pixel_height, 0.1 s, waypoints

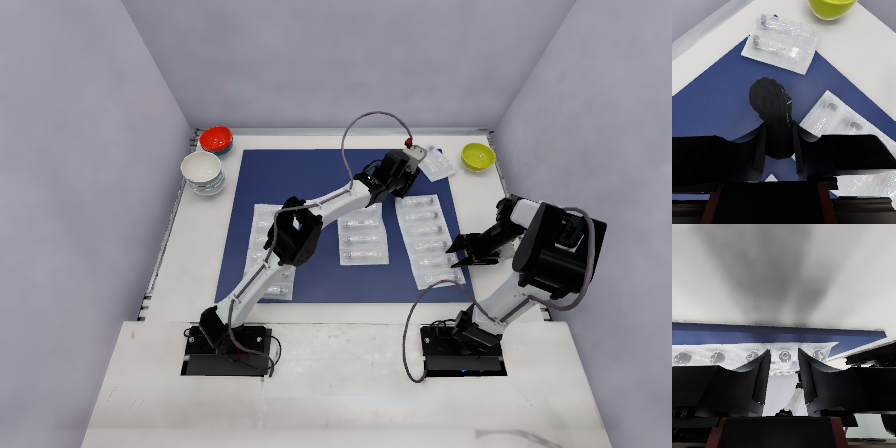R 346 829 340, -30 95 -7, 15 -3 -99, 43. L 215 794 588, 59 53 61, 73 -2 -68, 35. Camera 851, 0 88 48, 100 0 0

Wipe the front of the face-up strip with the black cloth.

R461247081501500495501 L404177108504504498490
